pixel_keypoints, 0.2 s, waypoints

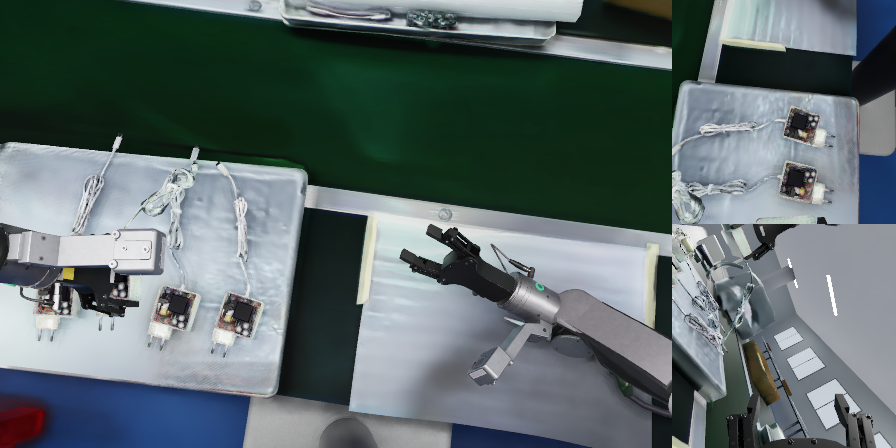R 119 30 833, -87 -47 -13, 37 -46 -81, 70. L -264 67 770, 31 20 93, 0 98 -21, 59. Camera 981, 0 -21 -98

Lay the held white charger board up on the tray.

R658591502571553504603509500 L224562526271605535273560523
